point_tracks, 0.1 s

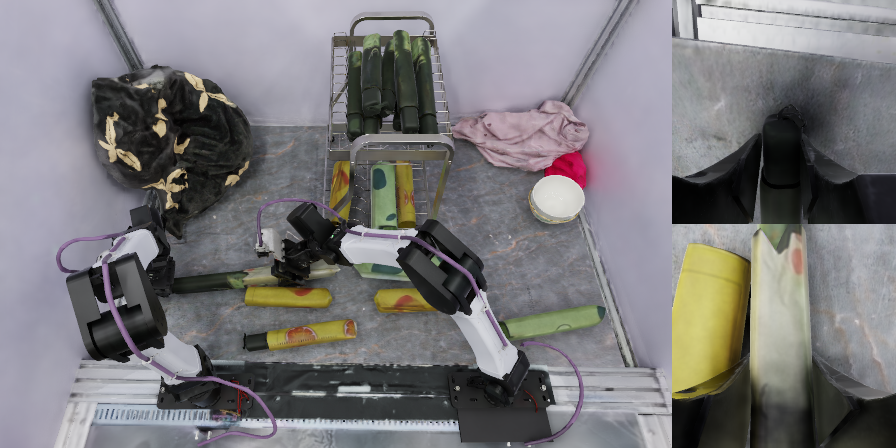R -136 124 1029, -77 41 48, -11 -84 53, 41. L -415 154 1017, -42 51 75, -10 -85 52, 29. Camera 962, -2 -51 -86
0: (317.3, 256.6, 0.970)
1: (280.7, 286.3, 1.012)
2: (279.7, 263.8, 1.045)
10: (169.7, 266.3, 0.927)
11: (164.3, 278.8, 1.030)
12: (162.0, 297.7, 1.004)

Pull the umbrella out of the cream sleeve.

0: (317.1, 254.5, 0.971)
1: (282.0, 287.7, 1.013)
2: (281.0, 259.0, 1.054)
10: (179.1, 268.3, 0.938)
11: (163.8, 274.4, 1.036)
12: (160.7, 301.8, 1.000)
